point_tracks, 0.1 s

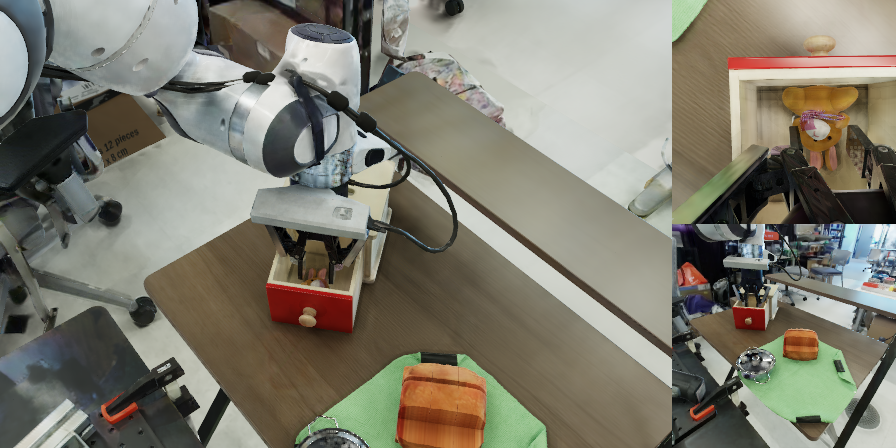R -26 65 958, -3 79 61, -98 -14 13, 38. Camera 817, 0 -67 -74
0: (318.6, 201.0, 0.884)
1: (338.2, 274.9, 0.954)
2: (296.5, 268.7, 0.961)

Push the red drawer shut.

0: (318.0, 200.7, 0.880)
1: (338.1, 274.2, 0.951)
2: (296.0, 267.9, 0.958)
